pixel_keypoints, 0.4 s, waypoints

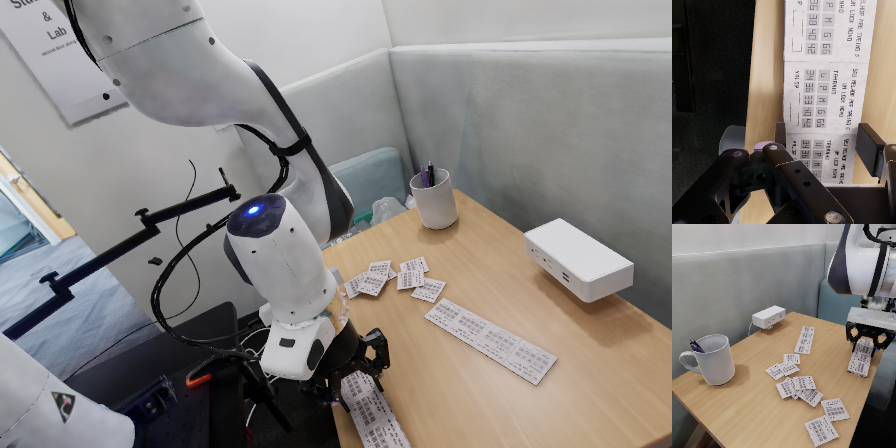R 39 262 533, 36 80 47, 88 -47 12, 54. Camera 503, -37 -79 -49

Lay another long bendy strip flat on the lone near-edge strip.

R499669493500769491554719498
